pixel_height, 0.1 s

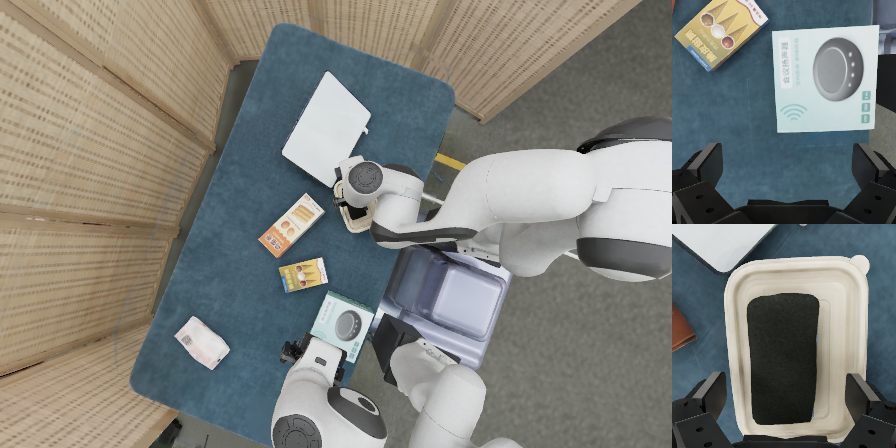R 66 975 129, 0 100 -1, 95 0 30, 77. L -49 777 -267, 1 100 2, 90 0 -43, 85. Camera 1098, 0 100 5, 100 0 0

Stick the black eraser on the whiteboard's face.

R355199119500499500501
